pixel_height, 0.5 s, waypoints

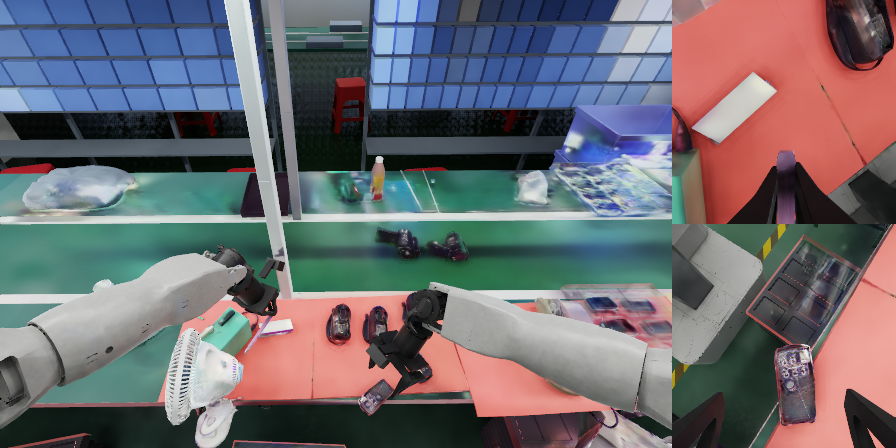R 105 746 334, -44 83 -34, -56 4 83, 75. L -167 723 493, 33 94 11, 83 -23 -51, 10. Base. Camera 868, 0 66 76, 100 0 0

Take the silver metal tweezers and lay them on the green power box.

R376383077515486489501 L231314109497491533490 B500500501
